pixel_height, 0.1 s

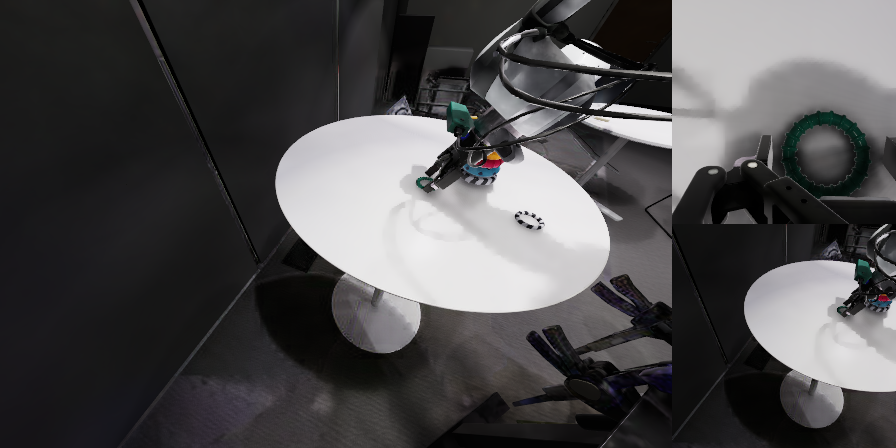R 265 354 505, -47 86 17, 35 0 94, 82. Camera 364, 1 73 69, 100 -1 0

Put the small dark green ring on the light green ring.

R427182010500500500499
